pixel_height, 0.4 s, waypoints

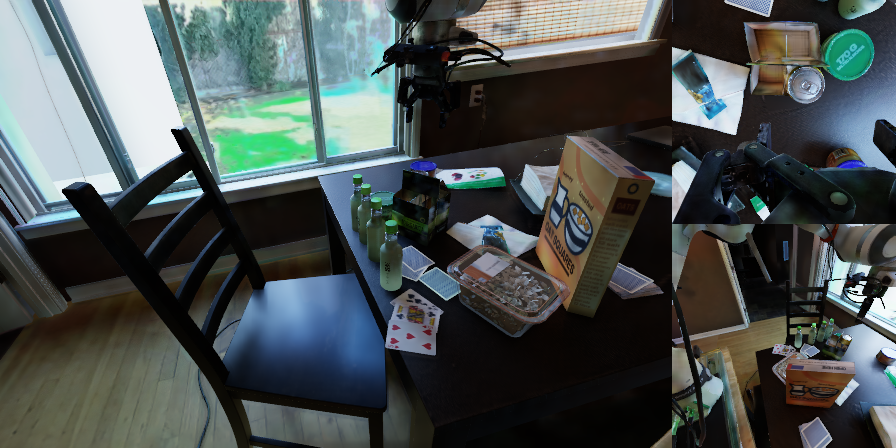R 198 241 802, -3 100 0, -72 -2 69, 87. Camera 514, -4 53 84, 100 8 0

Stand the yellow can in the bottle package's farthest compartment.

R427126269501498497501
